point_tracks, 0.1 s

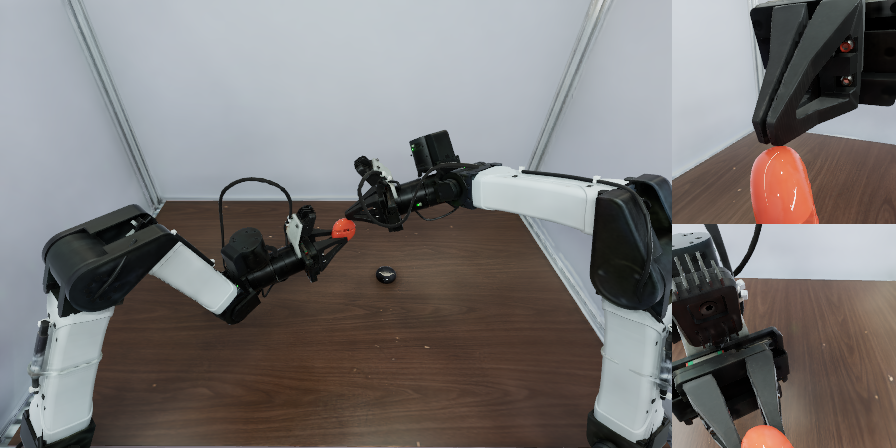R 31 -20 683, -93 27 23, 0 -65 76, 4. L 6 29 705, 89 -39 25, 45 61 -66, 20. Camera 654, 0 -77 -63
0: (412.8, 196.2, 0.656)
1: (352.4, 217.8, 0.674)
2: (351.9, 210.2, 0.692)
10: (283.8, 262.9, 0.675)
11: (343.7, 244.6, 0.692)
12: (334.7, 232.0, 0.718)

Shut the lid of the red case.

0: (417.8, 192.3, 0.646)
1: (356.1, 213.1, 0.666)
2: (355.7, 205.5, 0.684)
10: (283.7, 262.6, 0.675)
11: (342.3, 242.5, 0.695)
12: (335.7, 233.3, 0.714)
